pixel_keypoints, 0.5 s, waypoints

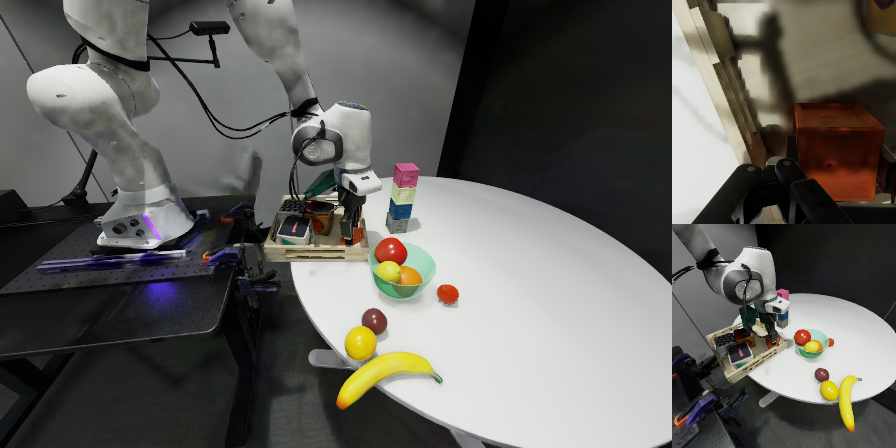R 45 35 728, 2 83 56, 32 -53 78, 54. Camera 478, 0 -83 -56

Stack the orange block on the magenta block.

R517418432514486459516476419
